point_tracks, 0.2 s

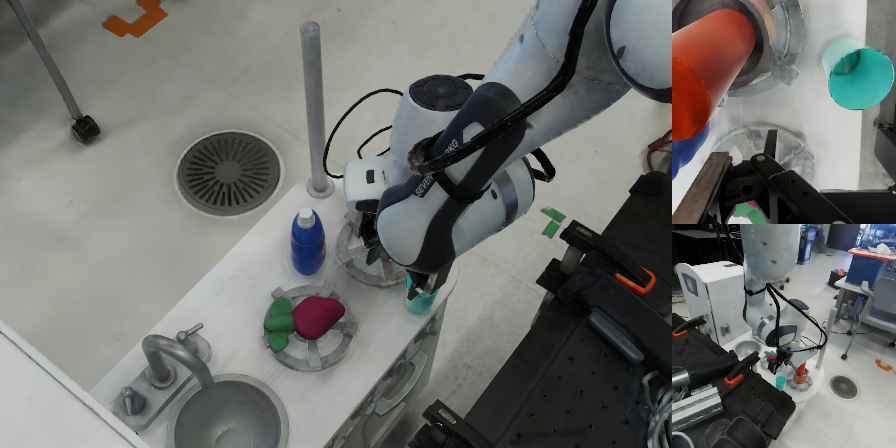R 78 71 1193, -9 62 78, 71 59 -38, 72. Camera 1146, 0 -53 -85
0: (406.7, 221.3, 1.099)
1: (368.3, 255.6, 1.210)
2: (418.2, 296.9, 1.175)

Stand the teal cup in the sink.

0: (424.0, 213.2, 1.097)
1: (380.0, 259.0, 1.198)
2: (442.3, 284.7, 1.176)
